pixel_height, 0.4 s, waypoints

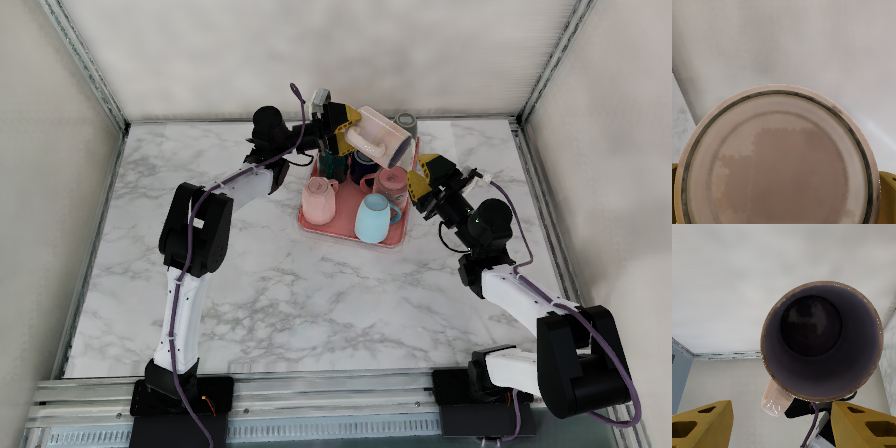R 166 684 522, -58 -13 80, -17 98 4, 49. L 55 698 633, 98 -13 12, -10 -97 -22, 85. Camera 967, 1 87 50, 100 -1 0

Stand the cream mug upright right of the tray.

R409142307501500501499 L358129269500500500459
